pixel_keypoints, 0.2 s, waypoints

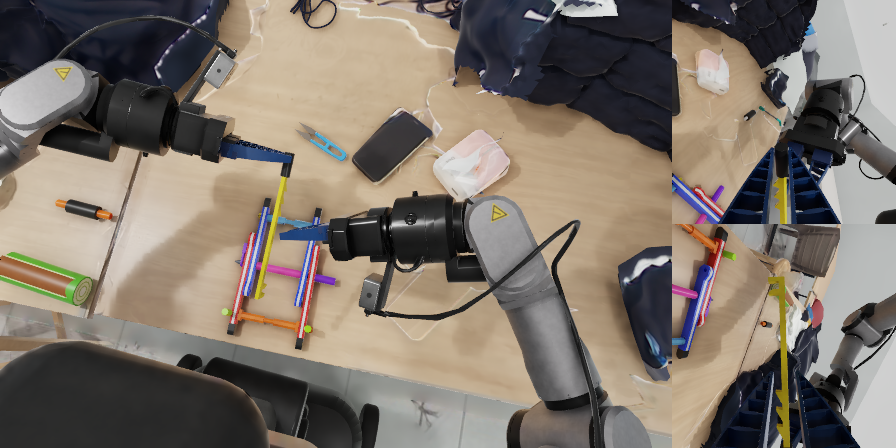R -63 14 685, -93 7 37, -36 13 -93, 21. L -76 -93 671, 96 22 15, 9 26 -96, 13. Camera 911, 0 -22 -98

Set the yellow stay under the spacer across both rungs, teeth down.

R541506497468510501454517494 L360370500446403510446400491
